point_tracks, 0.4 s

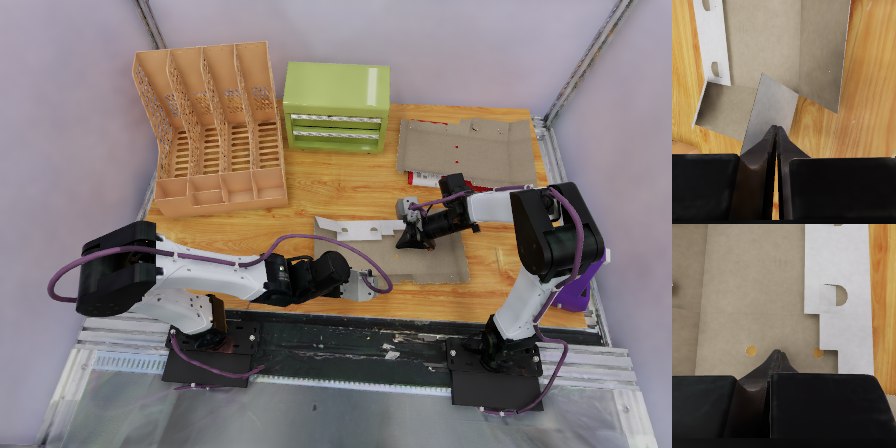R 159 52 980, -84 31 45, -5 -86 50, 0. L -11 110 899, 49 -5 87, 3 100 4, 0. Camera 895, 0 -50 -87
0: (445.4, 230.3, 0.926)
1: (399.9, 248.1, 0.975)
2: (398.9, 241.1, 0.985)
10: (301.7, 280.6, 0.795)
11: (331.3, 275.7, 0.900)
12: (331.1, 267.1, 0.899)

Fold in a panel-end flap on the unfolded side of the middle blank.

0: (445.6, 231.9, 0.929)
1: (401.0, 250.4, 0.981)
2: (400.1, 243.4, 0.991)
10: (308.4, 261.6, 0.823)
11: (337.0, 259.8, 0.926)
12: (336.8, 251.4, 0.926)
